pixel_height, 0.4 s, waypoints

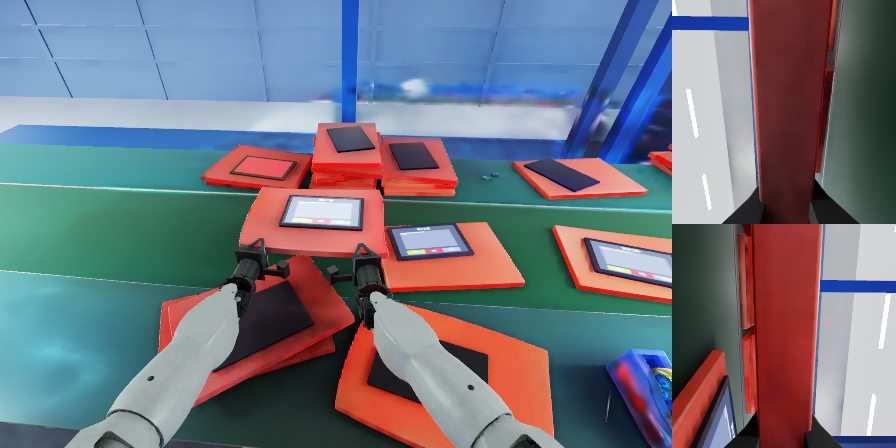R 66 620 681, -10 -2 99, -1 -100 -2, 15. L -215 620 705, 16 -1 99, 0 100 1, 15. Base. Camera 750, -1 62 79, 100 1 0

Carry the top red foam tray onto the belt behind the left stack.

R362249130500500500485 L262244130500500500485 B518505502
